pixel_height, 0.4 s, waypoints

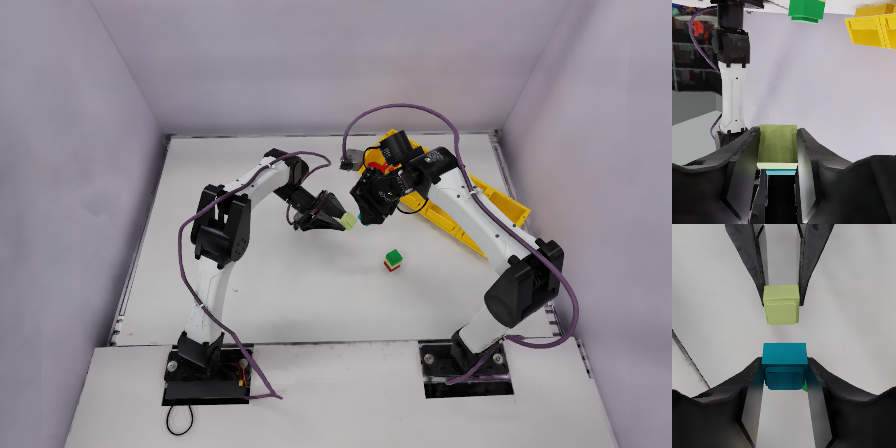R 72 725 464, -57 80 19, 46 11 88, 31. L 16 795 480, 77 46 -44, 44 11 89, 31. Camera 947, 0 86 51, 100 0 0

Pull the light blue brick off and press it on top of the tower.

R391230168473543460469 L343223152500500500469
